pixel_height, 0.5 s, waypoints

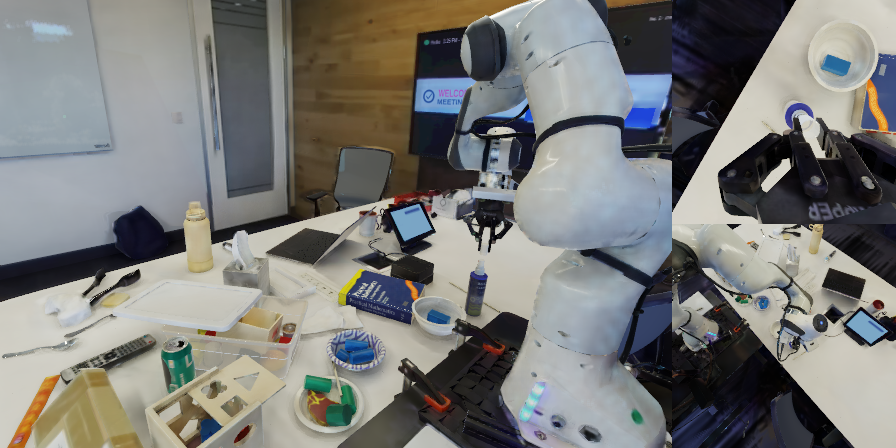R 456 418 988, -7 97 -23, -94 1 33, 22. Camera 647, 1 34 94, 100 -3 0

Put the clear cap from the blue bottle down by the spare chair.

R499247205500500500478
